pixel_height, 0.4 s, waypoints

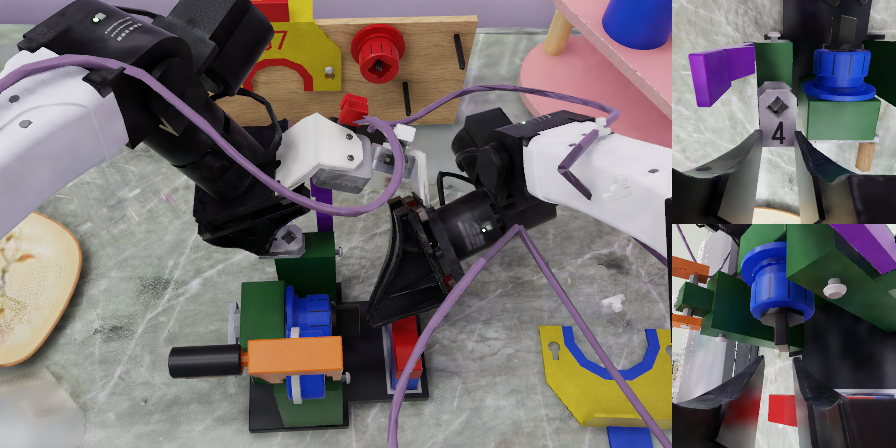R 35 596 257, -90 26 -34, -4 74 67, 24. L -73 528 306, 48 88 0, 3 -2 -100, 27. Camera 706, -1 86 51, 100 1 0

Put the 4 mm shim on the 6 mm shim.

R377307110500500500501 L266226183502500498489
